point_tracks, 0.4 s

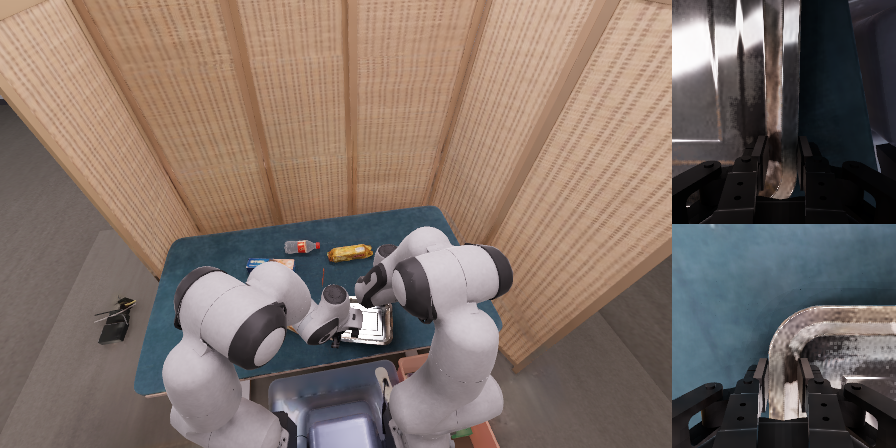R 177 306 1180, 2 67 74, -10 74 -67, 20. L 4 421 1088, 2 67 74, -10 74 -66, 20. Camera 1131, -3 -66 -75
0: (382.8, 284.4, 1.091)
1: (380.0, 295.3, 1.193)
2: (380.0, 304.4, 1.167)
10: (336.4, 323.9, 0.998)
11: (336.5, 342.7, 1.074)
12: (337.6, 331.9, 1.101)

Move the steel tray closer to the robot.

0: (382.1, 286.3, 1.100)
1: (379.3, 298.6, 1.197)
2: (379.2, 304.2, 1.181)
10: (336.2, 325.5, 1.007)
11: (336.6, 341.8, 1.089)
12: (337.2, 335.1, 1.105)
